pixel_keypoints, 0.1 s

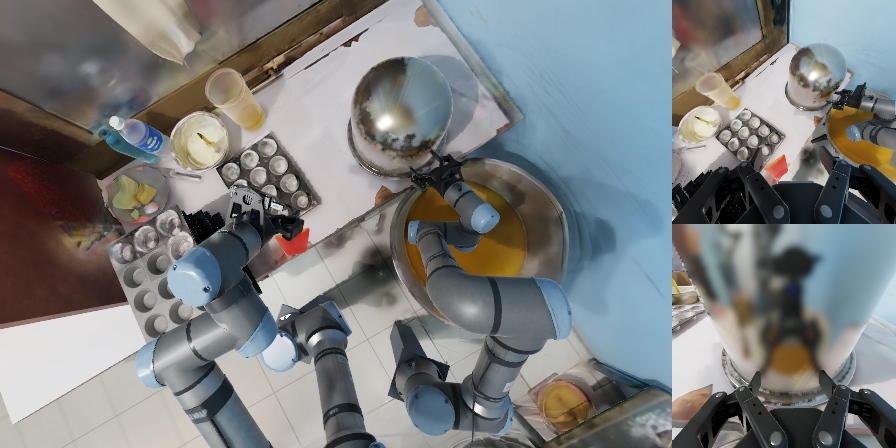R 292 -213 1090, -42 -66 62, 83 -56 -3, 87. L -128 -38 734, 25 -38 89, 94 31 -13, 88. Camera 1140, -11 -11 -99

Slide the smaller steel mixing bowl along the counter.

R602429505567414505595385505
